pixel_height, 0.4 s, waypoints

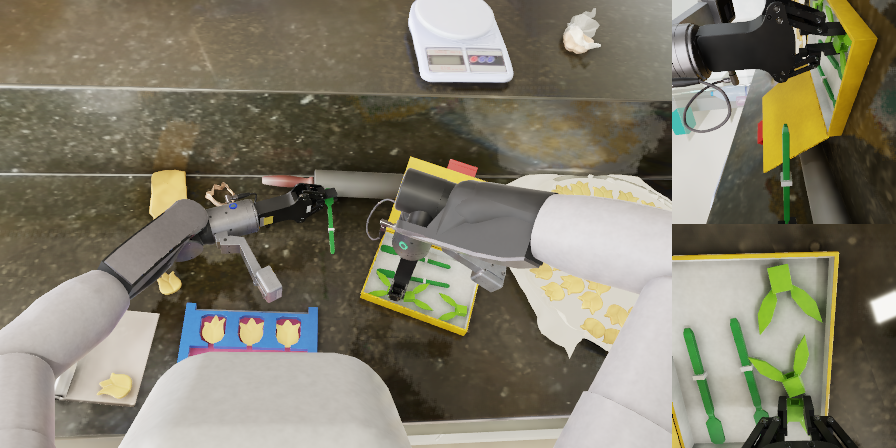R 180 826 440, 0 100 -1, -37 -1 -93, 14. L 61 760 584, 93 0 37, -2 100 5, 2. Camera 846, 7 82 57, 100 -9 0

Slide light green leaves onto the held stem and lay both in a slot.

R397286031500500500486 L331195086500500500498
